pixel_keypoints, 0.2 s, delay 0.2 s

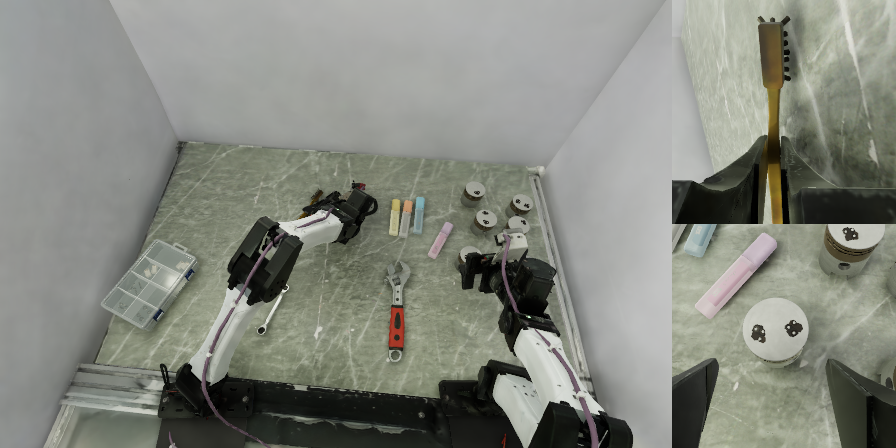R 348 98 904, -12 -53 84, 99 -11 7, 81. L -76 -39 1065, -44 -38 81, 48 67 57, 10. Camera 901, 0 -53 -85

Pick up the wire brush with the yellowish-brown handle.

R667612500623564500661557500 L491505500474485496471478501
